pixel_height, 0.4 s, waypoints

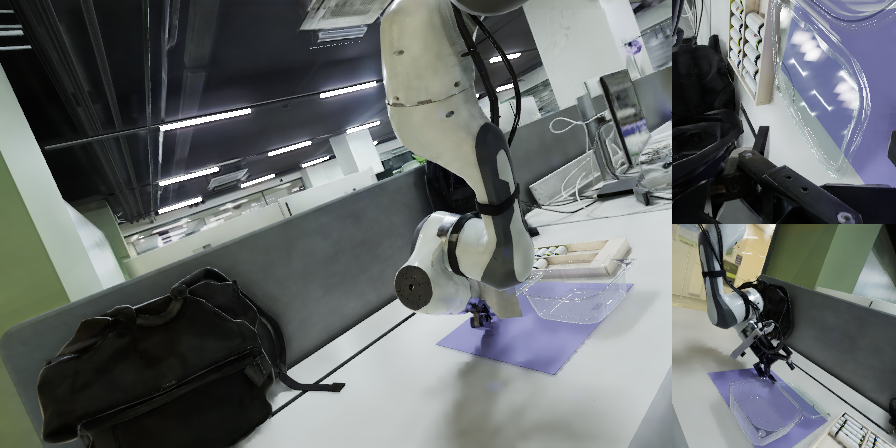R 248 321 757, 54 46 70, -28 89 -37, 83. Camera 377, -2 5 100, 93 38 0

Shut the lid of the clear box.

R490290052500500500499
